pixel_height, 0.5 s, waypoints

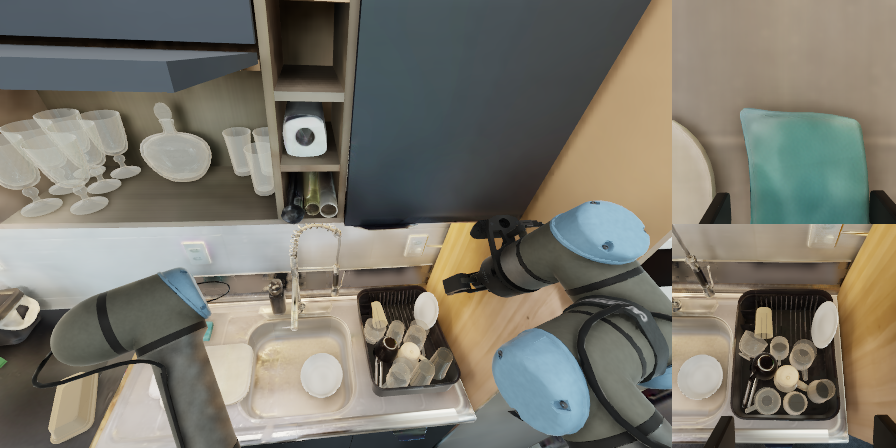R 304 463 361, -1 90 44, 99 -4 10, 88. L -521 1037 565, -14 99 -2, -11 0 99, 88. Camera 1183, 2 63 78, 100 -4 0

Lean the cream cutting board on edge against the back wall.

L203336236516514532483
